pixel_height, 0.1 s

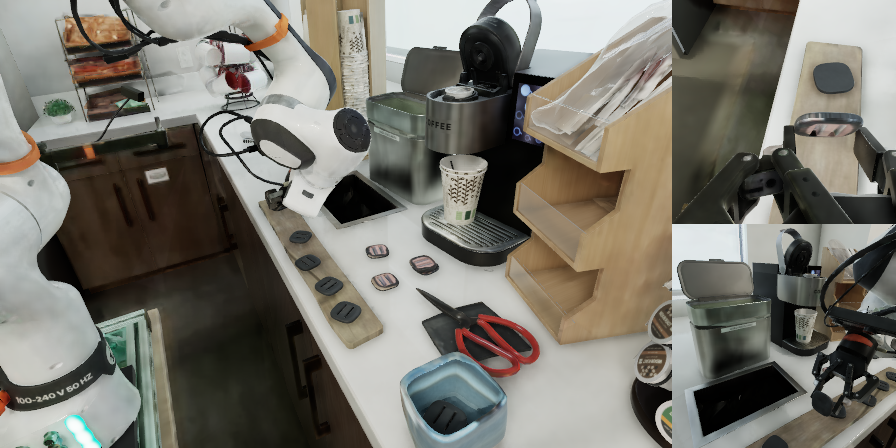R -144 400 825, -45 63 63, 83 3 55, 44. Camera 478, -4 49 87, 100 9 0

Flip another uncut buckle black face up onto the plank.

R283200067526498513459
